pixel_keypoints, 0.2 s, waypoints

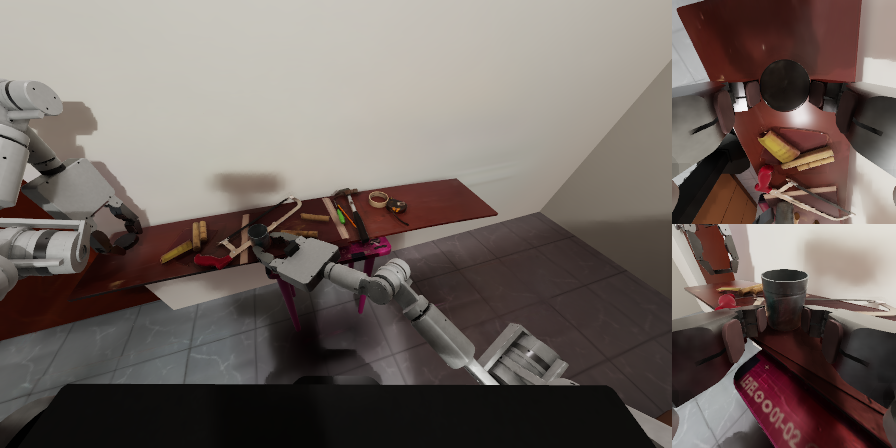R -250 72 774, -78 -19 59, 59 -55 60, 64. L -725 63 760, 0 71 70, -1 -70 71, 69. Base. Camera 633, 0 -71 -70

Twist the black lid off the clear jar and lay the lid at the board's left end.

R452544500422540504438521496 L260492491294517487278543497 B500500501
